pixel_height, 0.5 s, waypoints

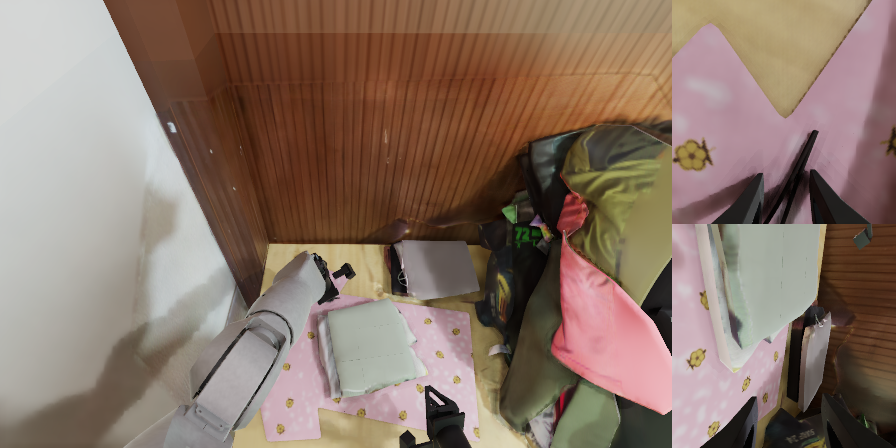R 214 841 188, -19 42 89, -9 -91 41, 39. L -26 952 502, 21 97 11, 42 1 -91, 28. Base. Camera 971, 0 77 64, 100 0 0

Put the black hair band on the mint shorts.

R430396130502500499501 L329296019501501500472 B500500500
